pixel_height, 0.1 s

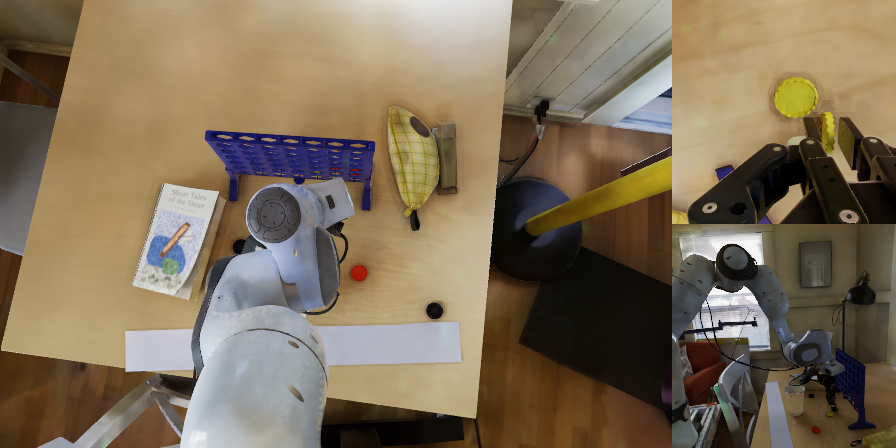R -45 940 173, 10 98 18, -91 1 42, 22. Camera 968, 0 99 16, 100 0 0

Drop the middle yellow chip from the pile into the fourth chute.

R314214023500500500499
